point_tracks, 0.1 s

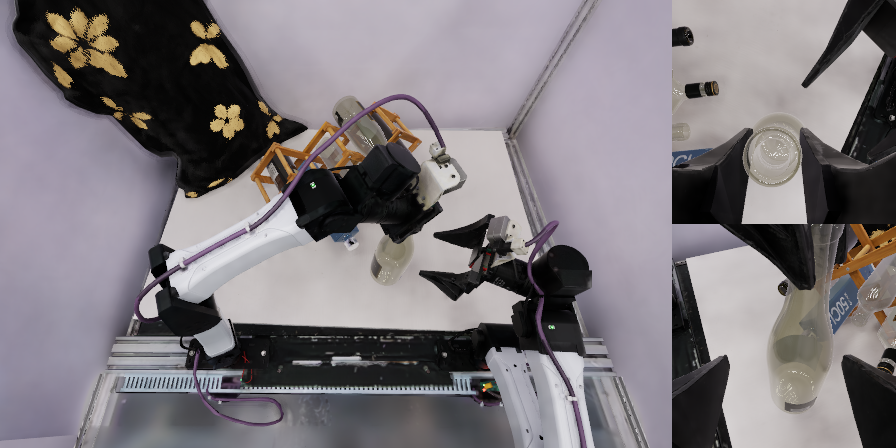R 189 57 621, -90 -36 24, 44 -79 44, 85. L 145 -9 606, 74 1 67, 38 82 -42, 32. Camera 854, -3 -49 -87
0: (497.2, 278.9, 0.592)
1: (425.2, 277.1, 0.598)
2: (441.7, 232.0, 0.645)
10: (370.7, 218.4, 0.525)
11: (420.0, 231.0, 0.595)
12: (406.8, 208.4, 0.617)

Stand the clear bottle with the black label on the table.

0: (497.2, 279.0, 0.593)
1: (425.2, 277.2, 0.598)
2: (441.6, 232.2, 0.645)
10: (370.4, 217.9, 0.524)
11: (416.0, 223.2, 0.600)
12: (410.9, 214.4, 0.608)
